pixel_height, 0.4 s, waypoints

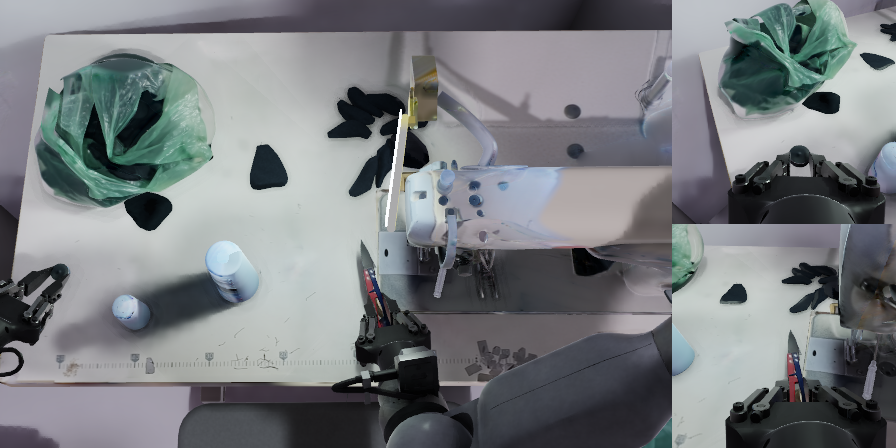R 54 1047 253, -15 68 72, 98 3 18, 18. L -370 1039 284, 32 64 70, 91 1 -42, 22. Camera 1091, 0 95 32, 100 0 0

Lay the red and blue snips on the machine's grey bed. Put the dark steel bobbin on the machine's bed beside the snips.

R446340046501506504482 L115302093499510499478
